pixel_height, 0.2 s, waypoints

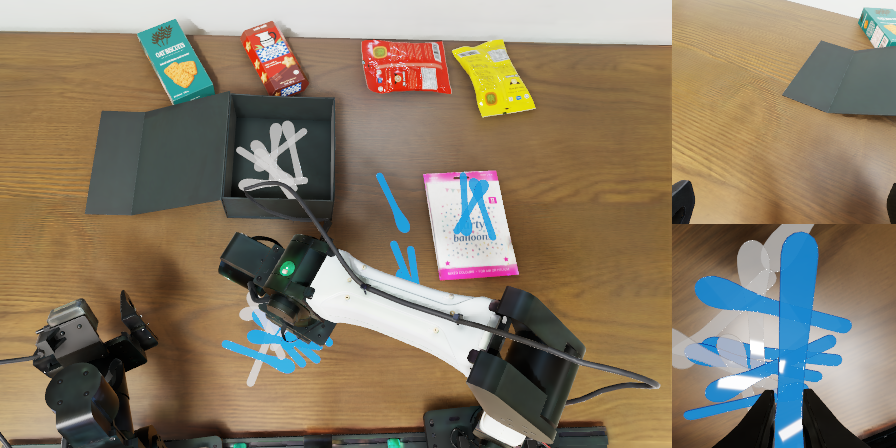R 9 834 153, 2 100 -1, 87 -2 -50, 13. L -278 789 150, -34 39 85, 91 -8 40, 90. Camera 924, 6 94 34, 100 -7 0

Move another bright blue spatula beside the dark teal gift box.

R313306087500496500487 L093312135
